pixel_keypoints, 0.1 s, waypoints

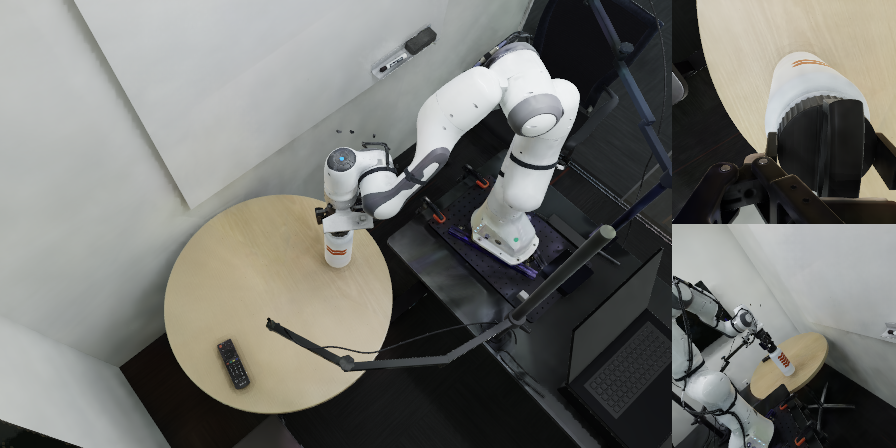R 9 2 1483, -1 45 89, -99 11 -7, 68. Camera 1582, 0 -46 -89

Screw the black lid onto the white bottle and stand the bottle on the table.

R499463515506491512492494514
